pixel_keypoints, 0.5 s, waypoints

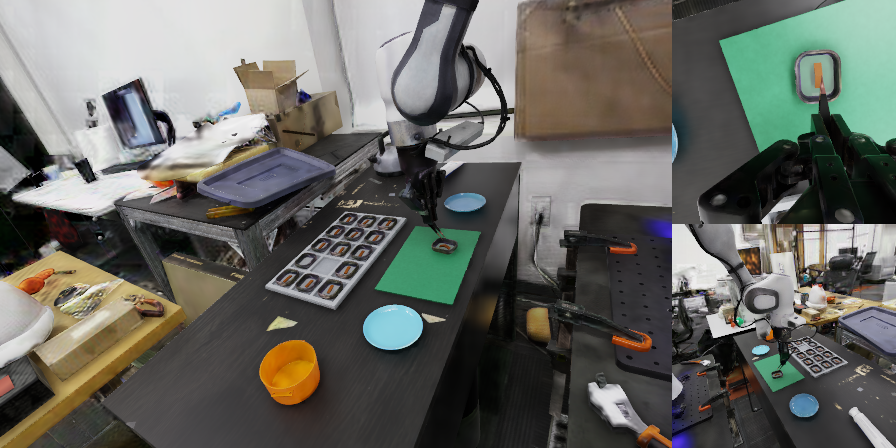R 198 -16 738, 28 87 41, -71 48 -52, 10. Camera 450, -22 -86 -47

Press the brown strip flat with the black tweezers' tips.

R587412497598488496593495503
